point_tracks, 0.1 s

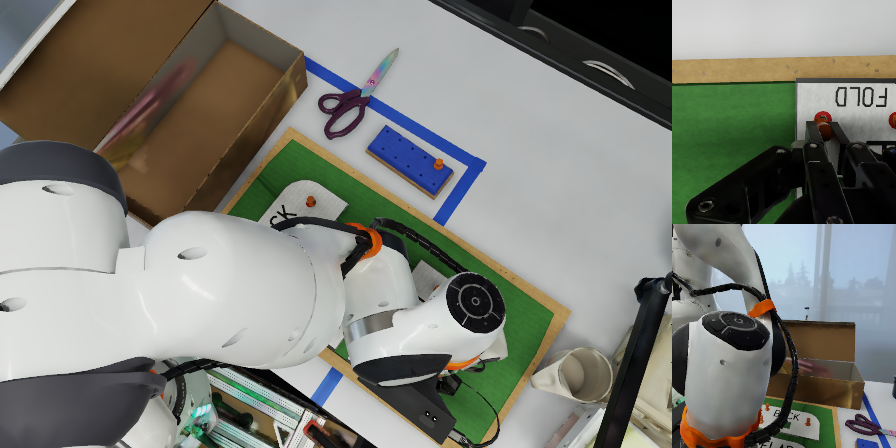R 117 235 957, -10 44 89, -79 -58 20, 12. Camera 1051, -5 -28 -96
0: (428.0, 353.5, 0.850)
1: (418.2, 379.2, 0.954)
2: (401.8, 366.5, 0.960)

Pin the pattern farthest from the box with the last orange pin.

0: (424.3, 354.5, 0.850)
1: (413.8, 376.7, 0.956)
2: (403.4, 368.6, 0.960)
